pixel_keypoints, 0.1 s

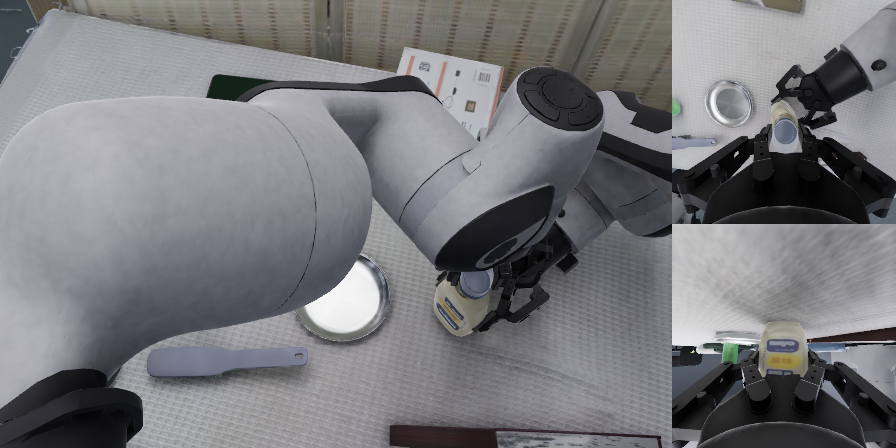R 169 106 874, -75 65 12, 56 72 -40, 65. L 169 62 783, -1 48 88, 99 10 -4, 40. Camera 867, 0 -48 -87

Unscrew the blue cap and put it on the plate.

R696535501615601493637640511 L664503503649576504632574501
